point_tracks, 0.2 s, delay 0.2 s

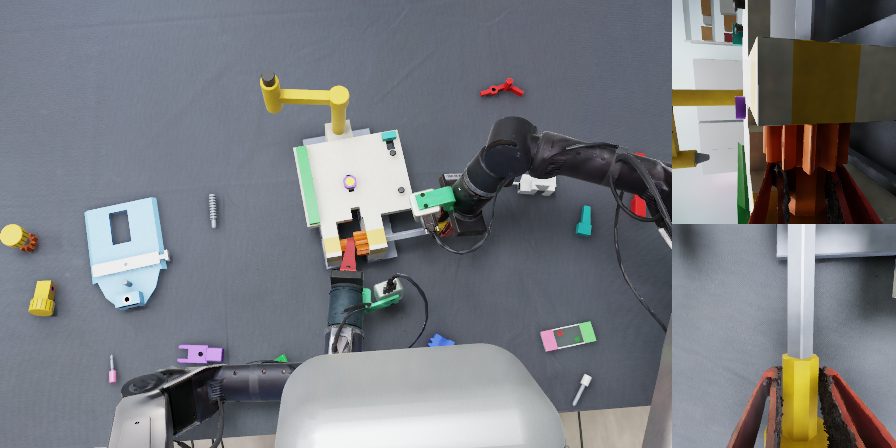R 187 2 998, -25 47 85, -18 -88 44, 18. L 21 40 994, 8 -87 49, 4 49 87, 22. Camera 1035, 0 -26 -97
0: (478.6, 188.5, 0.897)
1: (449.3, 235.2, 0.990)
2: (443.4, 215.5, 1.006)
10: (343.4, 314.8, 0.935)
11: (348.9, 253.3, 1.012)
12: (348.3, 242.0, 0.976)

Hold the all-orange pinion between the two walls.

0: (479.0, 188.1, 0.897)
1: (449.9, 234.5, 0.991)
2: (444.3, 215.7, 1.007)
10: (343.5, 314.9, 0.936)
11: (348.9, 252.9, 1.011)
12: (348.3, 242.5, 0.977)
